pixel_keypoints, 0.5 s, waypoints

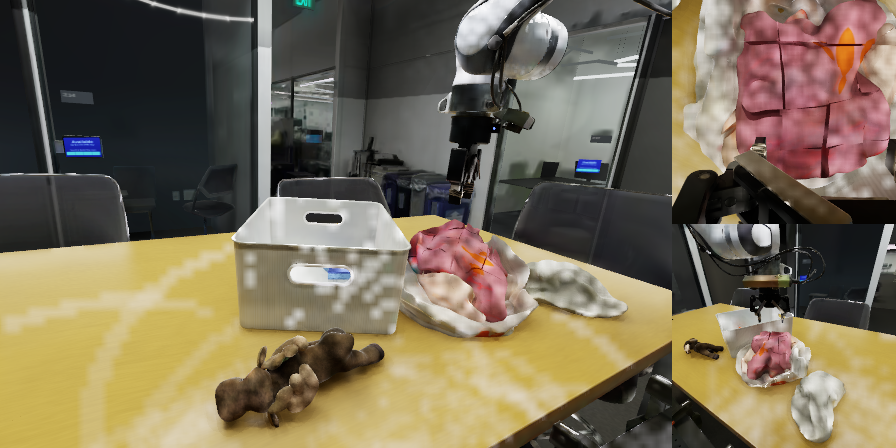R 251 -45 705, -6 97 25, -54 18 -82, 87. Camera 334, 6 -96 -26

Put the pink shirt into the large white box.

R631379508628463512615475506
